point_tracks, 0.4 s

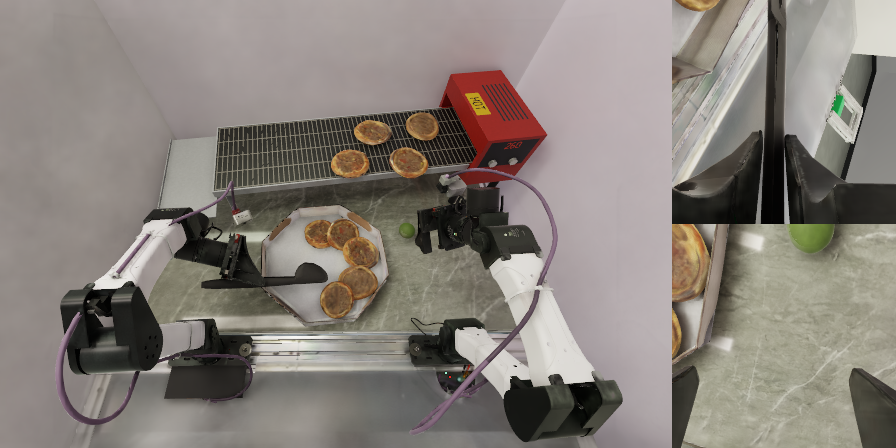R 243 29 753, -26 -14 95, 95 -22 23, 85. L -176 128 700, 91 26 32, 38 -23 -89, 14. Camera 856, 1 -51 -86
0: (466.0, 245.8, 0.638)
1: (414.8, 240.5, 0.741)
2: (451.6, 230.8, 0.765)
10: (205.8, 268.0, 0.661)
11: (261.3, 278.6, 0.684)
12: (258.9, 279.6, 0.715)

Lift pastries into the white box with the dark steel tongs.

0: (466.0, 245.7, 0.638)
1: (414.7, 240.5, 0.741)
2: (451.6, 230.7, 0.765)
10: (214.3, 242.7, 0.619)
11: (271.2, 251.3, 0.673)
12: (268.2, 250.2, 0.690)
